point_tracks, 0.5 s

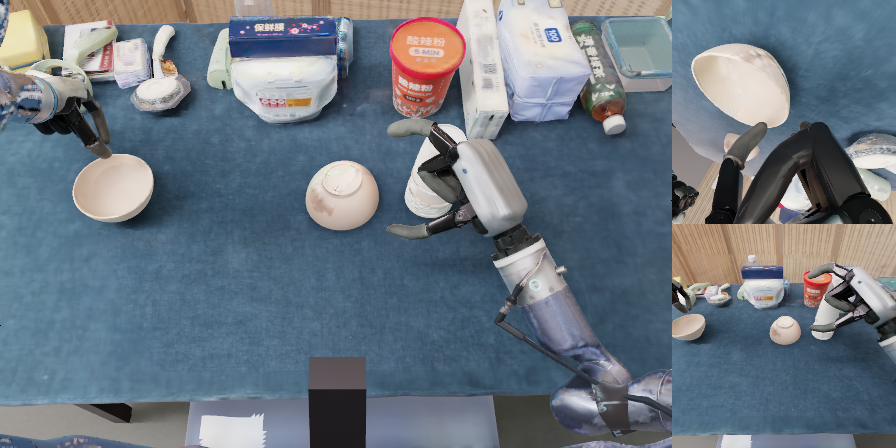R 71 -50 613, -100 0 1, 0 -100 -10, 98, tips -34 63 141, -32 155 135, -35 79 81, -47 80 67, -56 85 47. L -342 -115 788, 61 45 65, -32 -61 72, 33, tips 23 93 120, 42 127 134, 33 87 75, 49 84 63, 61 85 46. Camera 701, -1 -49 -87
0: (501.8, 180.0, 0.612)
1: (397.1, 231.1, 0.619)
2: (397.9, 128.8, 0.608)
3: (-0.034, 0.063, 0.141)
4: (-0.032, 0.155, 0.135)
5: (-0.035, 0.079, 0.081)
6: (-0.047, 0.080, 0.067)
7: (-0.056, 0.085, 0.047)
10: (24.9, 97.2, 0.709)
11: (105.1, 137.1, 0.807)
12: (105.4, 155.5, 0.769)
13: (0.023, 0.093, 0.120)
14: (0.042, 0.127, 0.134)
15: (0.033, 0.087, 0.075)
16: (0.049, 0.084, 0.063)
17: (0.061, 0.085, 0.046)

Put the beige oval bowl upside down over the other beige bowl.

0: (501.8, 180.2, 0.612)
1: (396.9, 233.4, 0.619)
2: (397.9, 126.4, 0.607)
4: (-0.032, 0.155, 0.136)
10: (29.6, 108.9, 0.720)
11: (108.2, 146.0, 0.820)
12: (108.8, 166.7, 0.777)
